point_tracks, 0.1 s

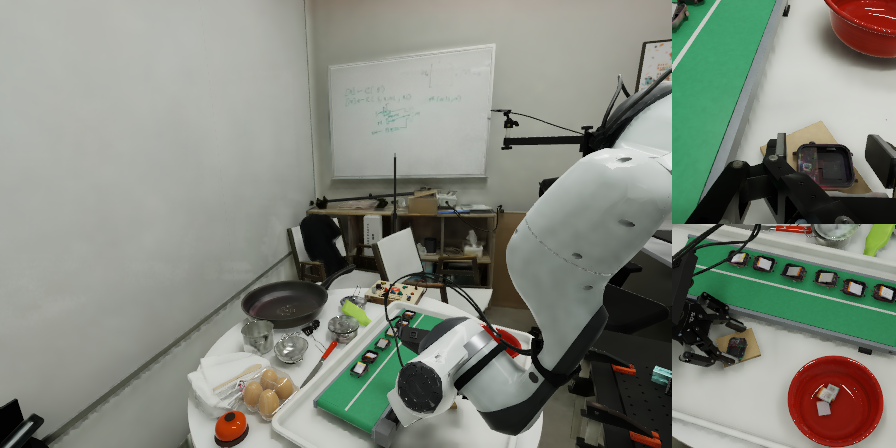R 248 377 783, 37 39 84, 90 7 -43, 64. Camera 604, -4 -97 -24
0: (435.8, 385.5, 0.682)
1: (423.7, 380.1, 0.801)
2: (460.7, 389.8, 0.766)

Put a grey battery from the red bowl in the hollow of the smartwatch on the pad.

0: (436.5, 375.5, 0.678)
1: (424.3, 372.0, 0.796)
2: (461.7, 381.7, 0.760)
